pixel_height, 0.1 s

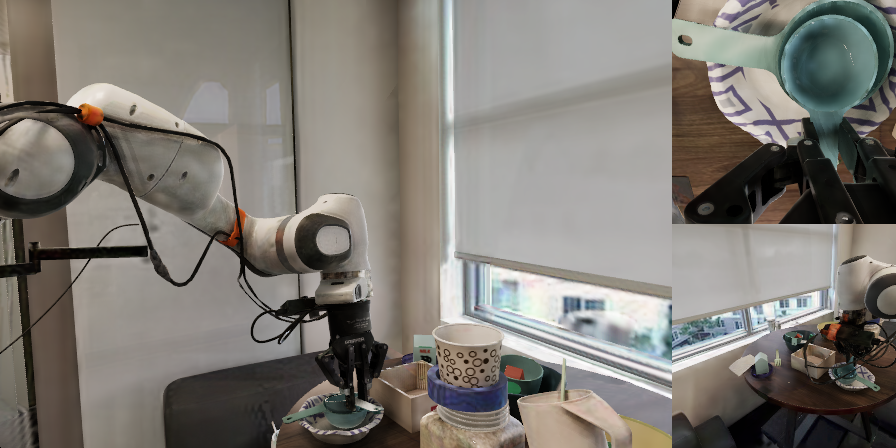R 26 348 753, 6 99 -14, 86 2 51, 22. Camera 412, 0 7 100, 100 2 0

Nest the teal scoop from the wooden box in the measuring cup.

R359405055501500498478
